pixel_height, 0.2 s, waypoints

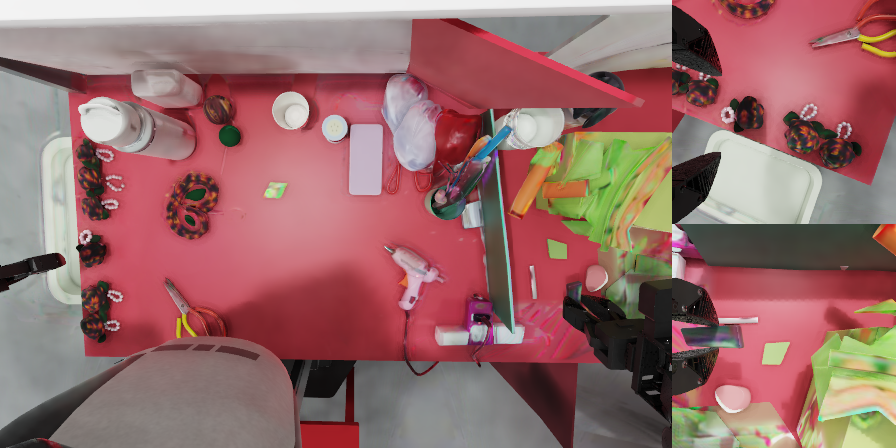R 415 733 -212, -3 98 20, 99 0 12, 22. L -577 702 -152, 5 100 -3, -94 4 -33, 78. Camera 848, -4 99 -10, 100 4 0

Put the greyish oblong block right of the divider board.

R577296085500499500478 L046267146500500500501
